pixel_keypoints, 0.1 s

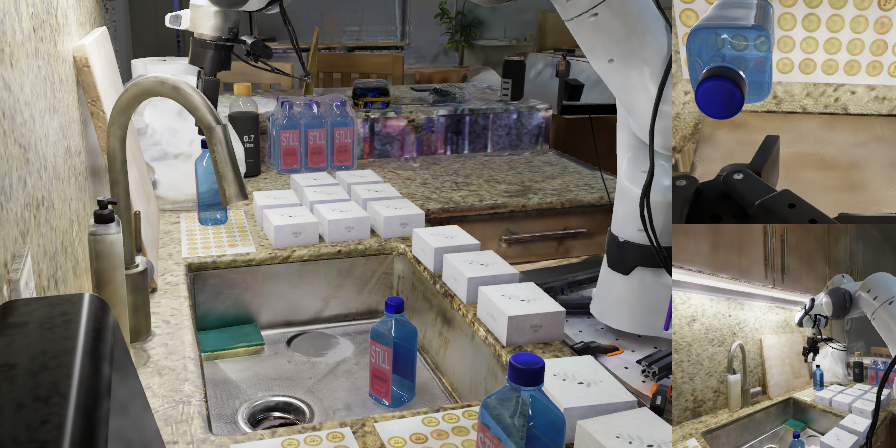R -240 -167 1307, -15 95 26, 25 29 -92, 72. Camera 459, 0 -95 -32

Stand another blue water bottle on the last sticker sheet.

R396277443387374450392391442
